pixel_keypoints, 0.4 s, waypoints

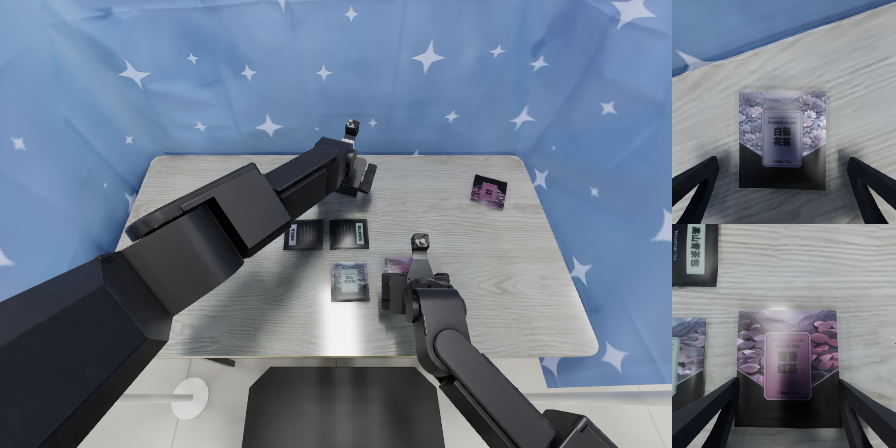R 144 122 600, 0 0 100, 100 0 0, 74. L 21 -112 730, 14 10 98, 94 28 -17, 99. Base. Camera 610, 0 -50 -87

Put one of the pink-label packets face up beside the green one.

R588613500548590499591591501 L502410501533442500485421502 B500500500
